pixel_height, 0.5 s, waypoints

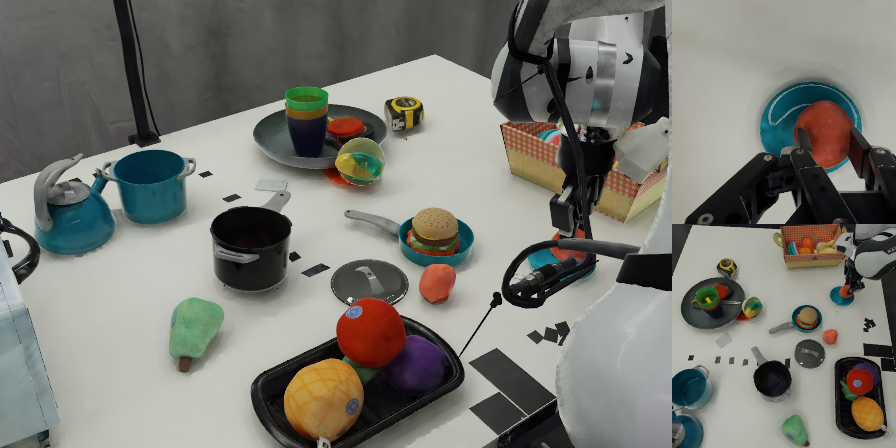R 337 633 893, 4 100 -1, -64 1 -77, 33. Camera 698, 0 57 82, 100 0 0

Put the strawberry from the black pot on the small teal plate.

R568235056501500505526
